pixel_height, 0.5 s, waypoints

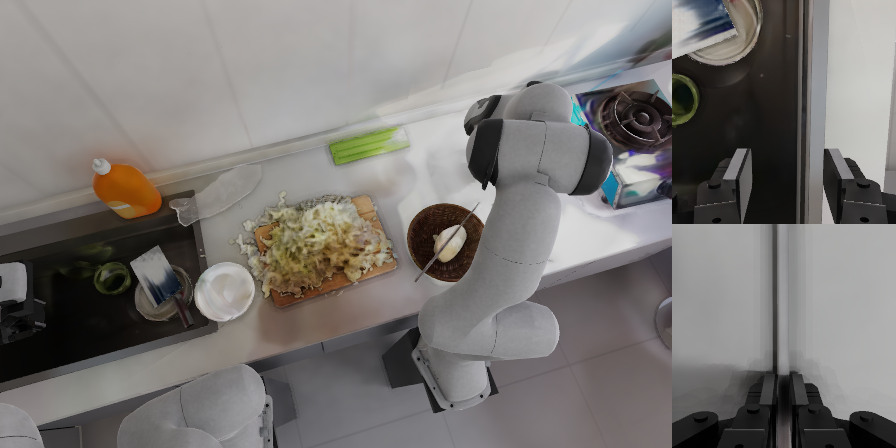R 490 1156 683, 0 100 -1, 97 0 25, 6. L -595 852 155, 0 100 0, 28 0 -96, 36. Camera 1372, 0 93 38, 100 0 0

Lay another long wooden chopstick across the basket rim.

R500151312499511500494 L036314520500500500501
